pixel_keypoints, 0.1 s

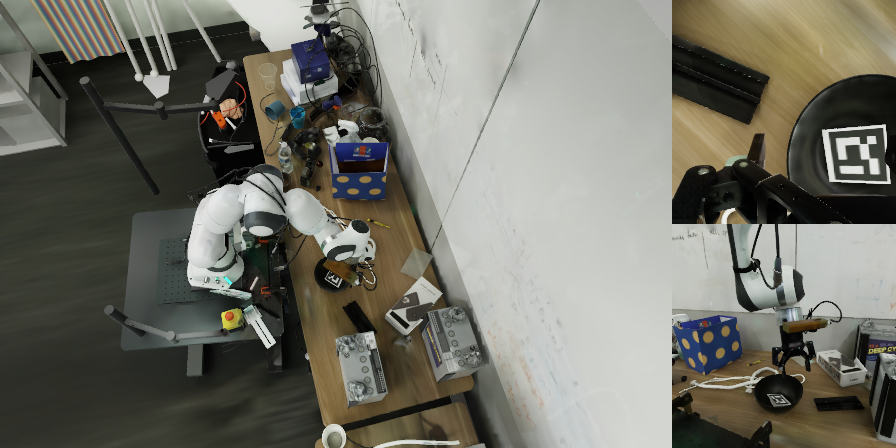R 25 230 1968, -17 65 74, -82 -51 25, 84. Camera 1980, 0 -46 -89

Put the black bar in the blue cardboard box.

R512563497523597498496584494
